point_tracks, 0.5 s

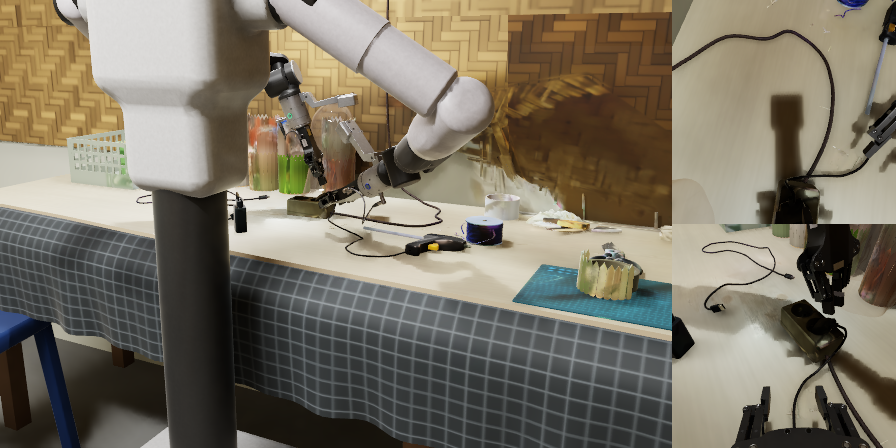R -7 -49 1509, -52 27 81, 81 -15 57, 46. L -34 -110 1635, 35 93 14, -20 22 -95, 19. Camera 408, 0 -97 -26
0: (362.1, 185.6, 1.412)
1: (321.1, 204.4, 1.490)
2: (344.6, 200.5, 1.528)
10: (304.7, 133.4, 1.618)
11: (320.4, 180.6, 1.616)
12: (323.9, 178.2, 1.653)

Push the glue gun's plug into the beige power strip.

0: (362.0, 185.6, 1.412)
1: (320.7, 204.3, 1.490)
2: (344.8, 200.4, 1.528)
10: (321.1, 131.5, 1.603)
11: (326.6, 181.6, 1.613)
12: (327.9, 178.7, 1.651)
